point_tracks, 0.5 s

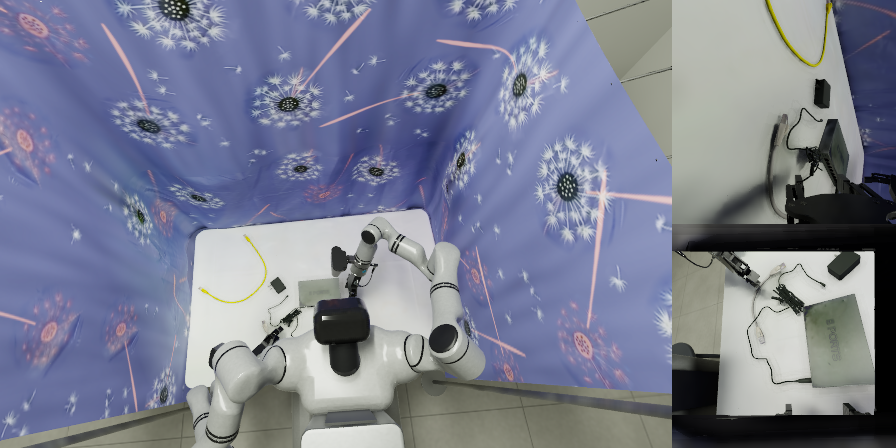R 46 251 1233, -21 70 68, -2 -70 71, 66. L -208 391 1209, 51 -33 79, 37 -75 -55, 47. Camera 1324, -1 -39 -92
0: (357.0, 273.7, 1.151)
1: (349.3, 304.0, 1.203)
2: (348.1, 283.9, 1.263)
10: (253.3, 356.4, 1.114)
11: (279.8, 329.3, 1.190)
12: (274.6, 340.0, 1.227)

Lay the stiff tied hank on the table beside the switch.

0: (357.0, 273.8, 1.151)
1: (349.3, 304.0, 1.203)
2: (348.2, 283.9, 1.263)
10: (247.9, 359.1, 1.061)
11: (275.5, 332.7, 1.150)
12: (267.9, 345.8, 1.180)
